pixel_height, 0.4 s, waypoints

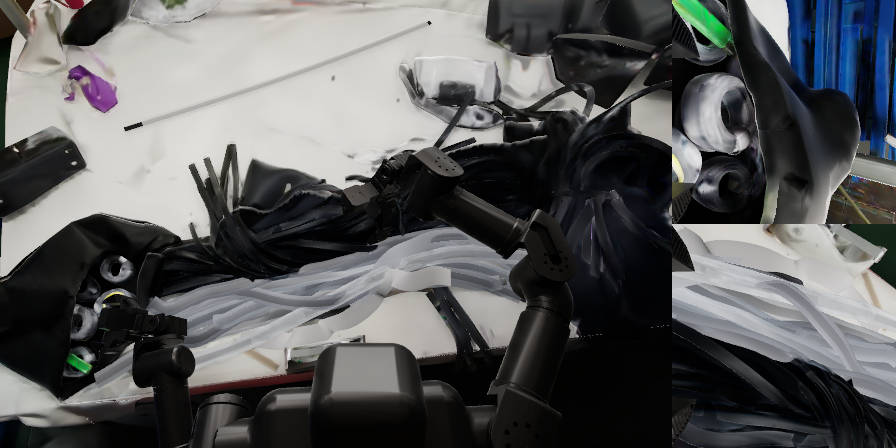R 64 990 436, -35 91 -24, -57 0 82, 94. L -605 1115 226, -92 38 12, 10 -7 99, 94. Camera 1207, 1 91 42, 100 -1 0

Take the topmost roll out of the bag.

R356230217500500500499 L075323066506499508501
